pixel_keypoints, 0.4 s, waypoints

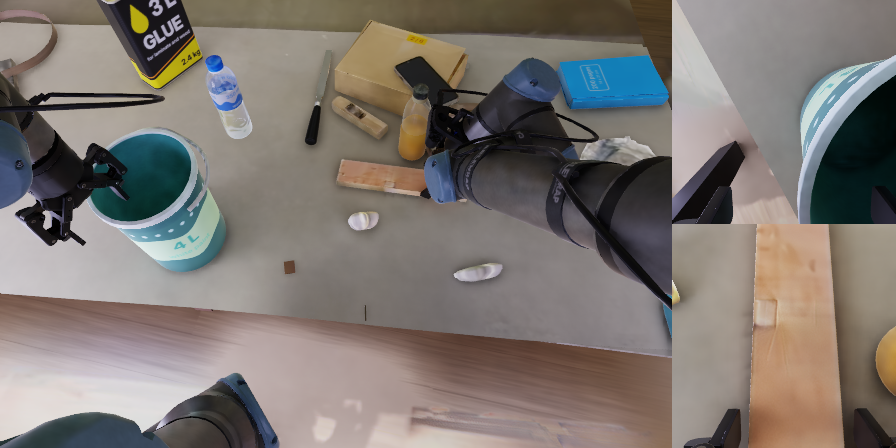R 194 -93 889, -37 39 85, 19 -86 47, 74. L -366 -8 655, 6 49 87, 52 -76 39, 88. Camera 759, -5 -49 -87

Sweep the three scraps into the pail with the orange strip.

R625392503588465501592409504 L222428507
